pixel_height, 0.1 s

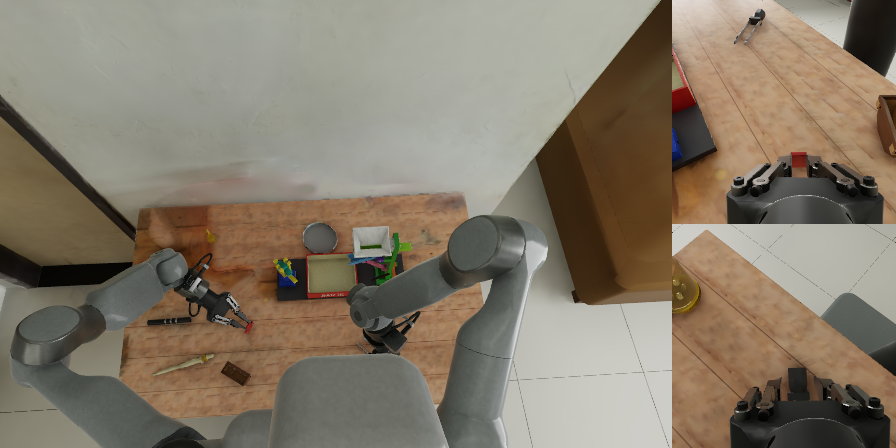R 153 1205 176, 24 94 -24, -71 0 -71, 39. L -253 1234 285, 64 69 -34, -46 -1 -89, 17. Camera 1272, 0 90 44, 100 0 0

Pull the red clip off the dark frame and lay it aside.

R390363067500498500501 L247325038500500500483
